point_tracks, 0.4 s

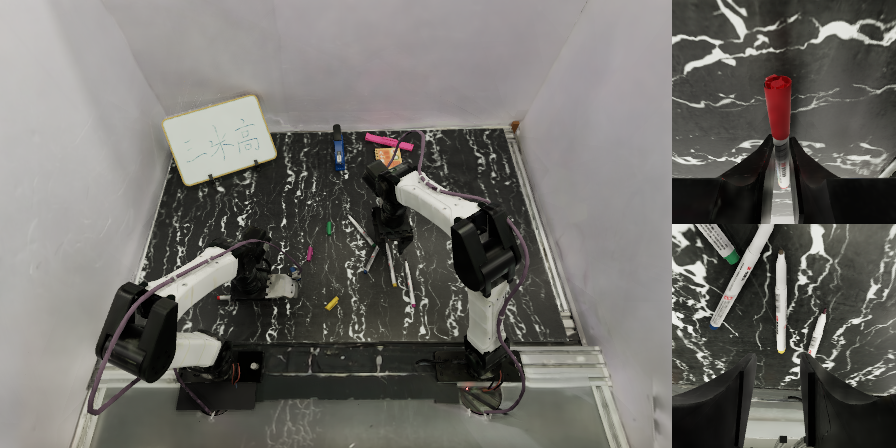R 145 64 988, 4 52 86, 99 -11 1, 36. L -233 191 984, 6 52 85, 1 85 -52, 9. Camera 954, -3 -51 -86
0: (395.9, 224.8, 0.885)
1: (381.0, 249.7, 0.987)
2: (402.4, 247.3, 0.988)
10: (232.5, 279.5, 0.881)
11: (245.3, 303.1, 0.976)
12: (246.5, 292.5, 0.991)

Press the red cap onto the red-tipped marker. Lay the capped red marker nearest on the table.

0: (395.9, 224.8, 0.885)
1: (380.9, 249.7, 0.987)
2: (402.5, 247.3, 0.988)
10: (232.1, 280.2, 0.883)
11: (243.4, 302.1, 0.980)
12: (244.4, 294.8, 0.990)
